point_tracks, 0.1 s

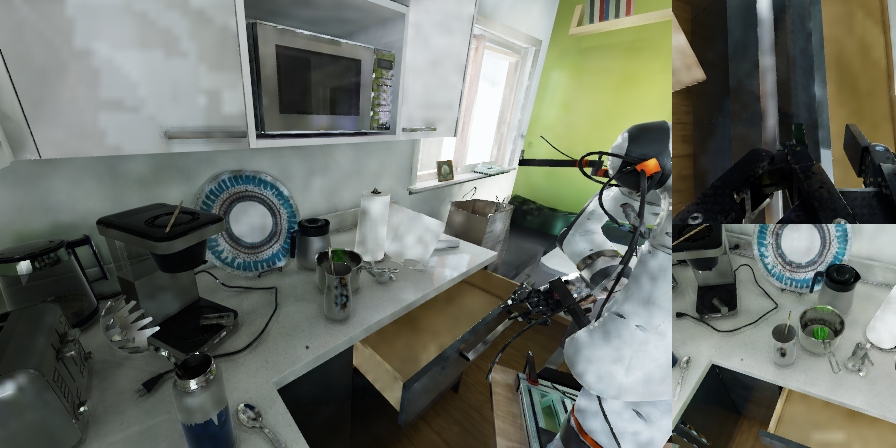R 563 288 878, -72 50 49, -38 -86 33, 34. Camera 565, 1 -93 -36
0: (549.0, 298.8, 0.820)
1: (513.4, 320.3, 0.869)
2: (503.8, 304.3, 0.887)

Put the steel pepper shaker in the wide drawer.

0: (535.7, 292.7, 0.811)
1: (503.9, 318.8, 0.849)
2: (492.5, 303.0, 0.872)
